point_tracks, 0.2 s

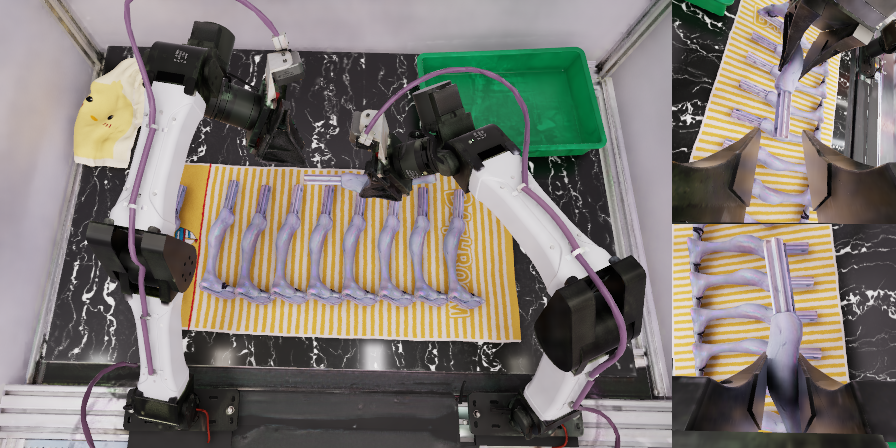R 51 -69 813, -81 15 56, 12 -90 41, 27. L -60 -121 759, 88 23 42, 16 68 -71, 43. Camera 911, 1 -31 -95
0: (429.1, 169.6, 0.745)
1: (364.0, 196.1, 0.803)
2: (366.5, 172.8, 0.822)
10: (227.0, 125.3, 0.709)
11: (301.1, 160.6, 0.737)
12: (297.1, 138.4, 0.782)

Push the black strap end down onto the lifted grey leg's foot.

0: (447.9, 164.8, 0.723)
1: (379.2, 182.0, 0.786)
2: (381.5, 172.8, 0.796)
10: (227.6, 135.8, 0.673)
11: (307.0, 167.0, 0.708)
12: (299.5, 141.0, 0.750)
